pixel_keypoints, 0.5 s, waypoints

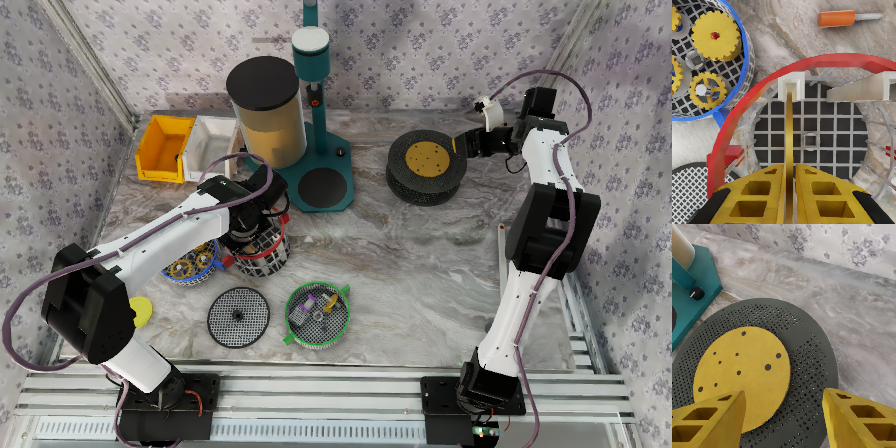R 306 -202 952, -54 -18 82, 81 -37 45, 44. L -204 25 859, -24 19 95, 74 -60 31, 4. Camera 877, -2 -48 -88

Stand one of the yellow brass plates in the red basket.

R671375500617381498636369502 L407501504414510506400526500
